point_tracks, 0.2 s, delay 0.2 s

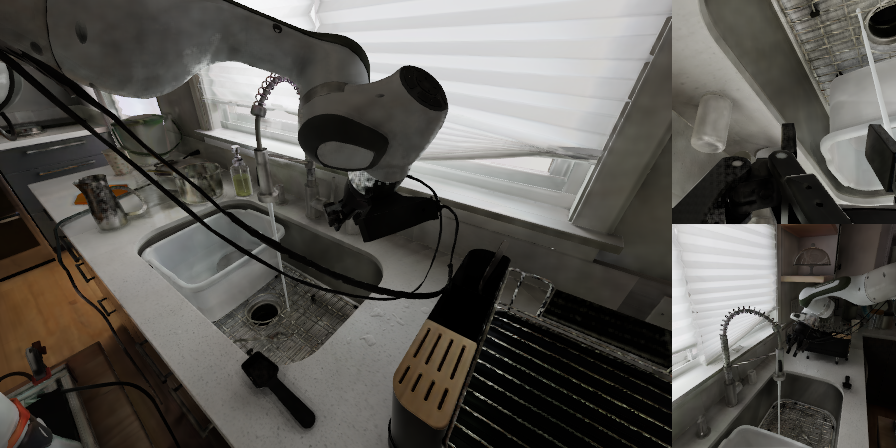R 23 -4 614, -22 44 87, -89 27 -36, 41. Camera 479, -2 -85 -52
0: (363.4, 192.8, 0.509)
1: (358.6, 218.5, 0.625)
2: (333.9, 226.0, 0.603)

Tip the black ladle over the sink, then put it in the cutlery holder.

0: (354.3, 204.3, 0.463)
1: (352.5, 235.5, 0.575)
2: (324.2, 246.5, 0.546)
